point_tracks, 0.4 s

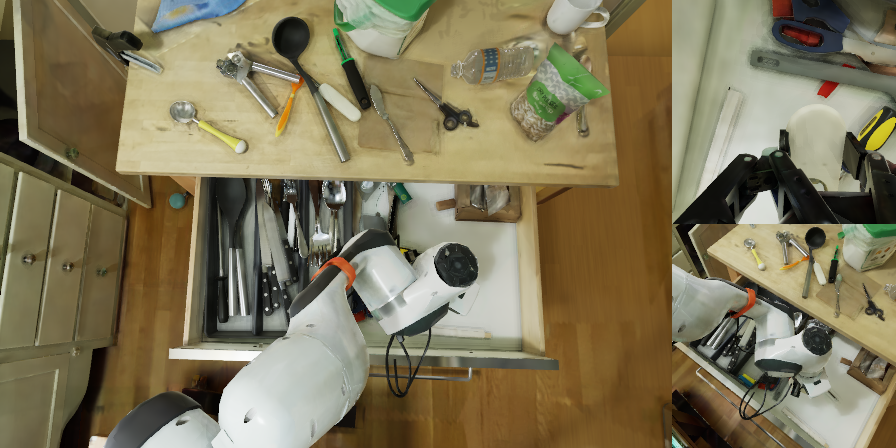R 165 140 1000, -3 24 97, -25 -94 22, 49. Camera 1127, 0 -19 -98
0: (422.7, 281.3, 0.884)
1: (415.2, 302.8, 0.992)
2: (406.4, 272.4, 1.008)

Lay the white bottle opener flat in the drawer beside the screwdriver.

0: (428.6, 292.7, 0.923)
1: (418.2, 302.0, 1.038)
2: (415.9, 289.2, 1.043)
